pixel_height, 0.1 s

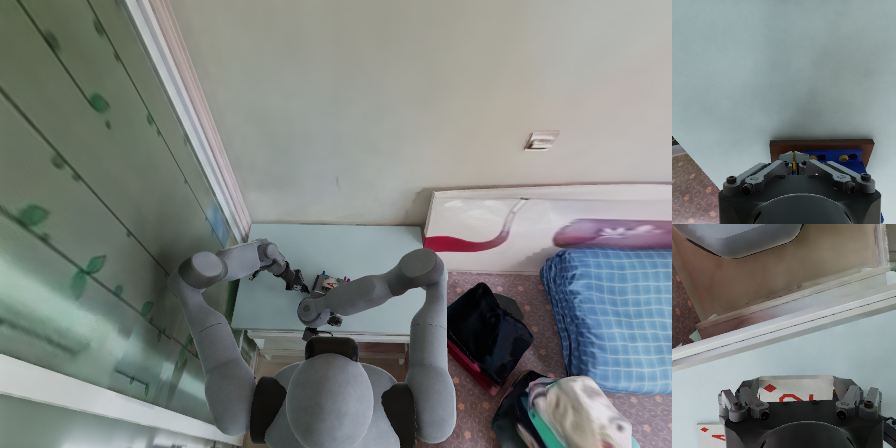R -58 1317 466, 7 96 26, -95 -1 30, 82. L -137 1364 593, 51 85 -16, 29 1 96, 3. Camera 1396, -1 83 56, 100 2 0

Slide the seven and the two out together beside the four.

R336322076500500500487 L309293033500500499499
